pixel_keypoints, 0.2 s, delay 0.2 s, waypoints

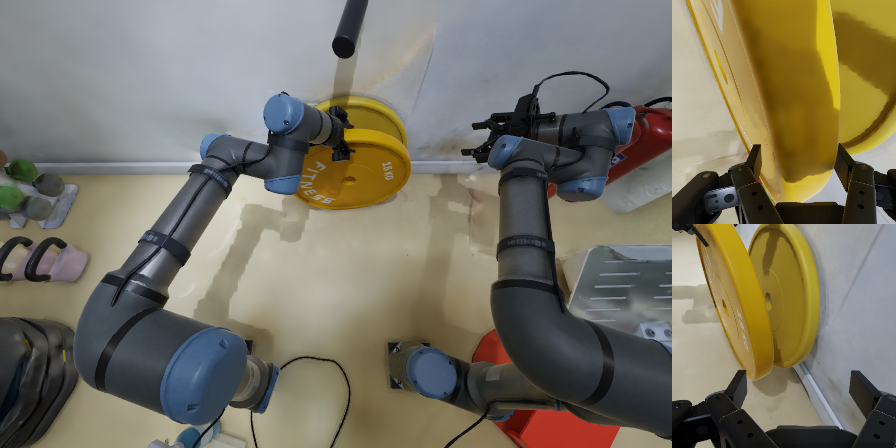R 374 -242 768, -67 -15 73, 45 -86 23, 88. L 43 -246 785, 48 -11 87, -6 -99 -9, 65. Camera 1026, -1 -40 -92

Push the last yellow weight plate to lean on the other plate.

R677369501622397502636353500 L493352512513343513514390508
